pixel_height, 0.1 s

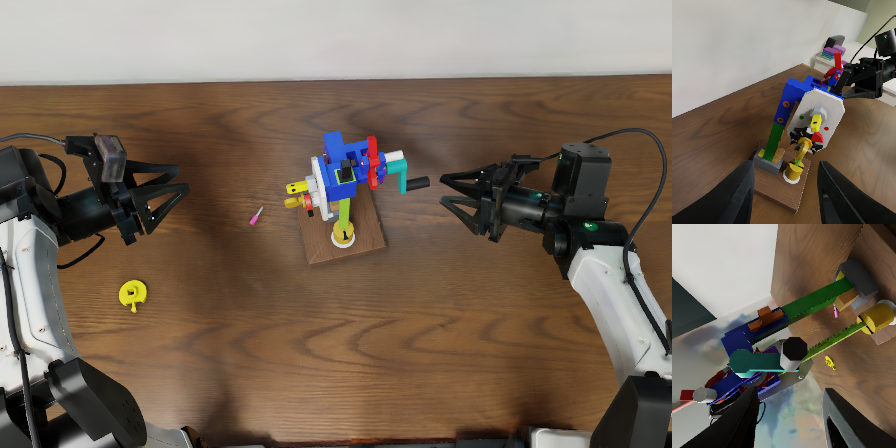R 172 704 340, -83 36 43, 13 87 -47, 36. L -212 618 312, 85 19 49, 53 -25 -81, 35. Camera 932, 0 93 38, 100 0 0

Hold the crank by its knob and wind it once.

R442189223501501501506 L176181314500500500501
